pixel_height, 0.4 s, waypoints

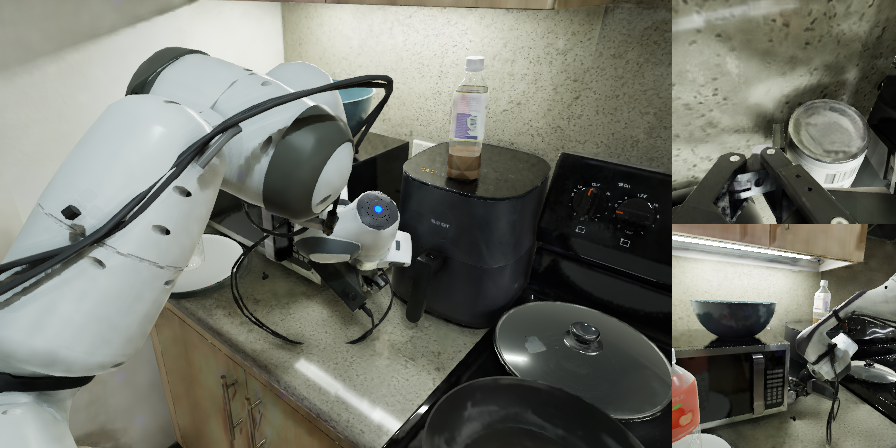R 48 591 875, -5 79 61, -68 -48 56, 61. Camera 618, 0 46 89, 100 0 0

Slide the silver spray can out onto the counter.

R357276026500500497501
